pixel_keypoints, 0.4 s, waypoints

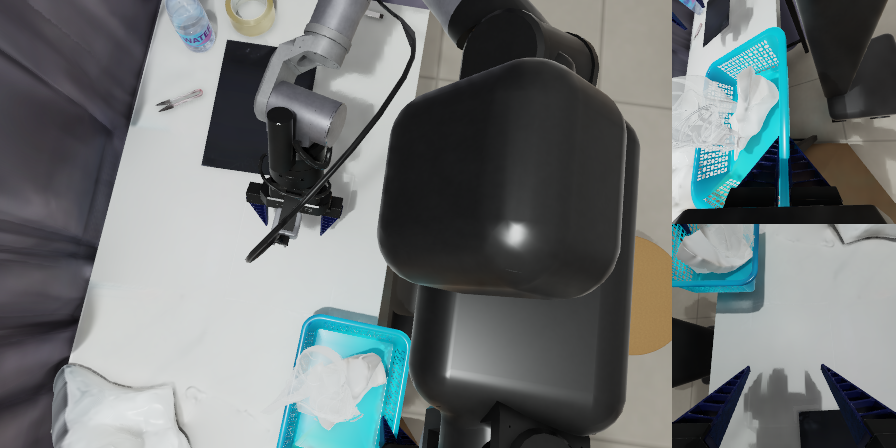R -79 5 954, -9 64 76, -98 -18 4, 103. L 95 365 945, -25 -49 83, 87 26 41, 12. Camera 1059, 0 -16 -99

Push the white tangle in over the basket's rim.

R460436500491512500424494500 L518847508505764505496762510
